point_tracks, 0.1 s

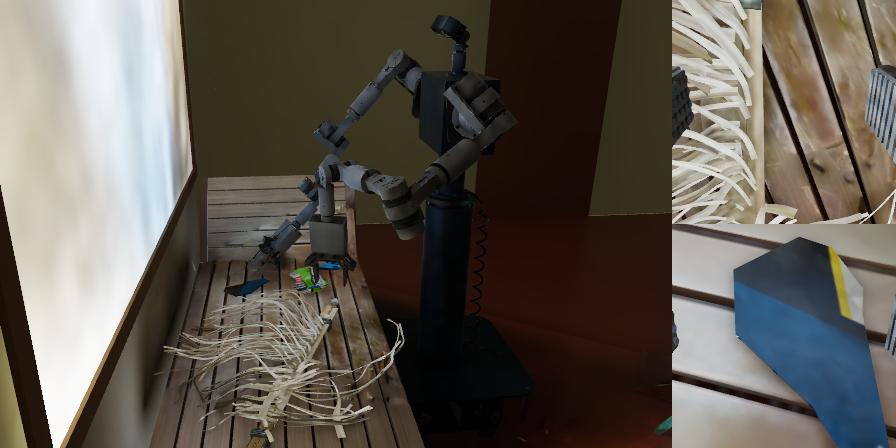R -275 153 2014, -68 73 1, -34 -33 88, 80. L -14 158 1640, 4 87 49, 97 9 -23, 71. Camera 909, 0 -94 -34
0: (279.1, 243.1, 2.012)
1: (258.5, 274.8, 1.970)
2: (252.0, 263.1, 2.058)
10: (329.0, 244.2, 1.580)
11: (346.9, 282.8, 1.629)
12: (315.3, 279.3, 1.650)

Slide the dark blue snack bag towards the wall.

0: (279.7, 241.9, 2.012)
1: (259.1, 273.6, 1.969)
2: (252.5, 262.0, 2.057)
10: (329.0, 244.1, 1.580)
11: (346.8, 282.8, 1.629)
12: (315.3, 279.3, 1.650)
